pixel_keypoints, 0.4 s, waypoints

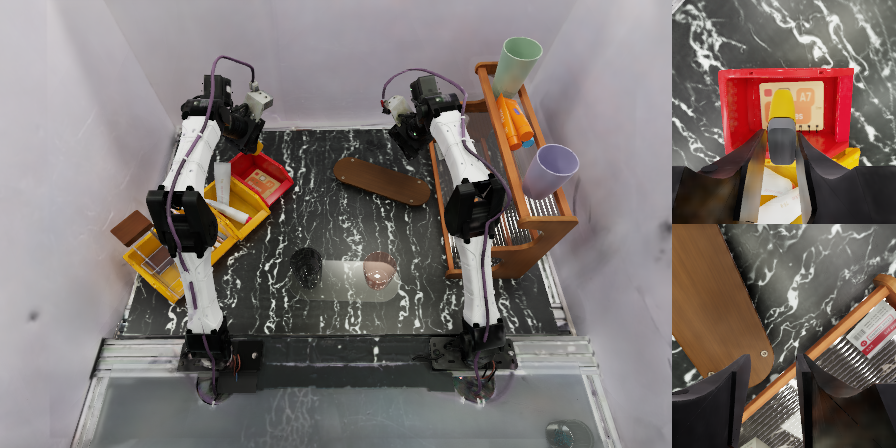R 215 -211 1057, -20 9 98, 68 -71 20, 37. L -231 -216 1017, 34 -5 94, 78 58 -25, 20. Camera 947, -2 -50 -86

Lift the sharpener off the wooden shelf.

R599367543588394546592371536 L390376521418392522412387518
